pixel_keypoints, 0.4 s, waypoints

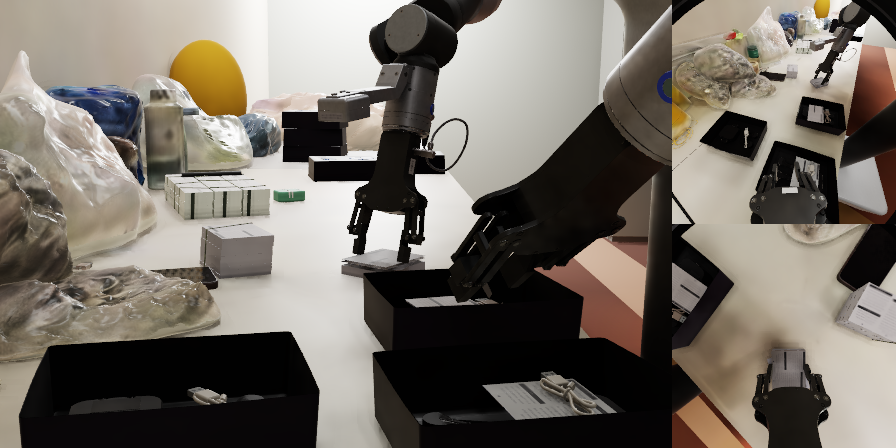R 55 27 956, -17 98 -4, -75 -11 65, 58. L 92 28 468, -37 55 75, 87 -9 49, 33. Camera 228, 0 -98 -18

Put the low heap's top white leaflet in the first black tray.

R562387500570541500520528500 L788379500691563500621580500
